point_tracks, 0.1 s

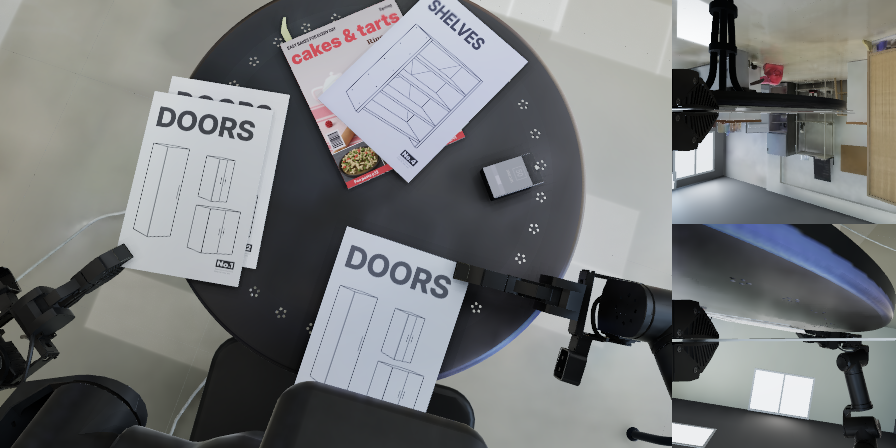R 193 73 1003, -97 -25 6, -6 -3 -100, 2. L -340 50 1052, 79 -59 12, 0 -20 -98, 2. Camera 1048, 0 -19 -98
0: (540.8, 292.3, 0.995)
1: (462.0, 271.6, 1.014)
2: (464.0, 272.2, 0.992)
10: (58.9, 301.3, 1.037)
11: (120.4, 254.4, 1.041)
12: (124.7, 256.5, 1.063)

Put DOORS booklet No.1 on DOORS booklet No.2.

0: (540.6, 292.8, 0.992)
1: (460.7, 271.7, 1.029)
2: (463.3, 273.8, 0.981)
10: (58.8, 301.2, 1.037)
11: (117.8, 253.1, 1.029)
12: (127.2, 257.6, 1.075)
